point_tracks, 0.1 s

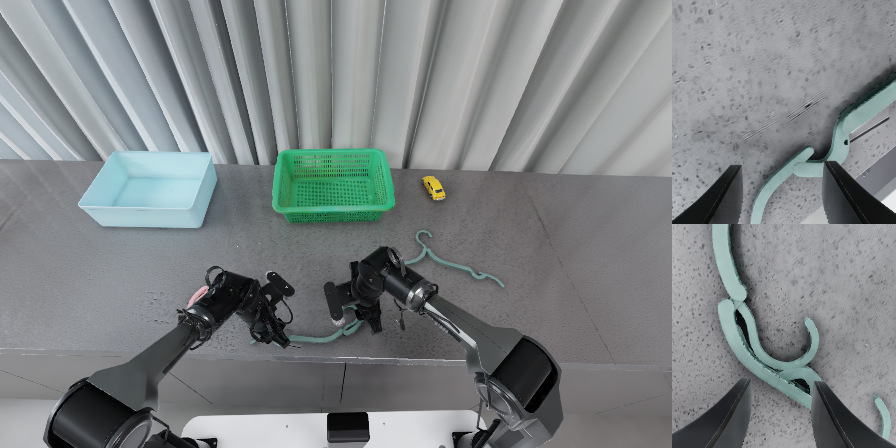R 56 195 777, -10 53 84, -29 -83 49, 35. L -153 243 764, 12 58 80, 75 48 -46, 43. Camera 788, 2 -63 -78
0: (368.9, 287.9, 0.676)
1: (363.4, 317.8, 0.764)
2: (355.9, 295.6, 0.791)
10: (253.2, 309.2, 0.667)
11: (279.1, 337.3, 0.749)
12: (261.2, 320.2, 0.778)

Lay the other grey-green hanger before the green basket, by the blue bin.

0: (372.5, 279.4, 0.693)
1: (358.3, 309.5, 0.778)
2: (361.2, 287.5, 0.809)
10: (269.5, 311.0, 0.665)
11: (296.3, 343.0, 0.736)
12: (288.0, 318.7, 0.777)
